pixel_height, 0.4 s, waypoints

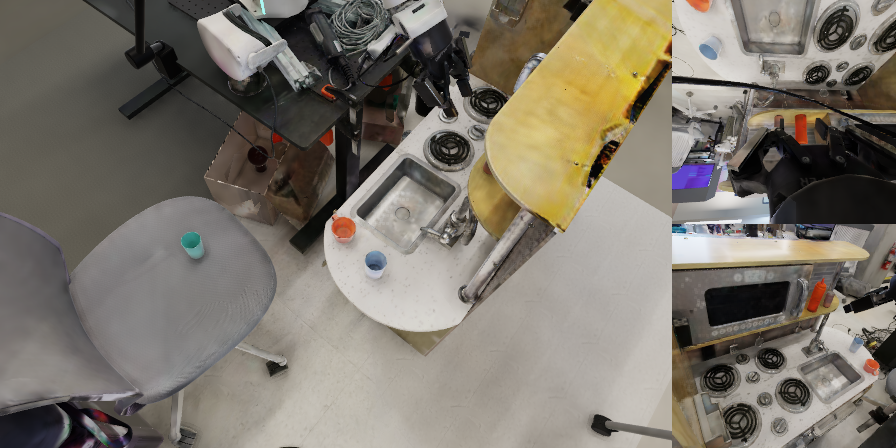R 231 614 569, 52 77 -37, 58 0 81, 58. Camera 934, 0 89 45, 100 0 0

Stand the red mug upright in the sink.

R437172227517498501501
